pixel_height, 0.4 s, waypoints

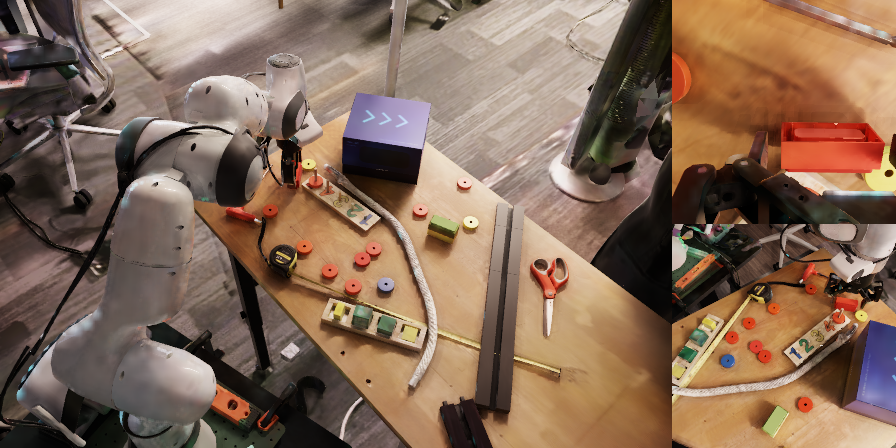R -107 1118 1064, -1 100 0, 11 0 99, 82. Camera 1135, 0 78 63, 100 0 0

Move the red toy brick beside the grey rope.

R295175018500500499499
